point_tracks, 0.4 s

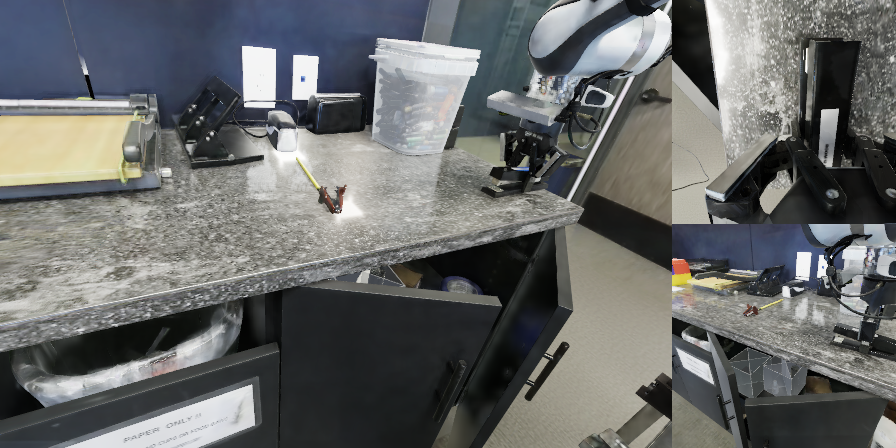R 389 -88 701, -8 85 52, -42 -50 76, 36. Camera 272, 10 -85 -52
0: (540.5, 126.0, 0.638)
1: (529.4, 188.1, 0.680)
2: (507.3, 177.4, 0.722)

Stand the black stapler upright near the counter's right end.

0: (539.1, 129.0, 0.647)
1: (520.0, 186.5, 0.702)
2: (512.3, 182.7, 0.717)
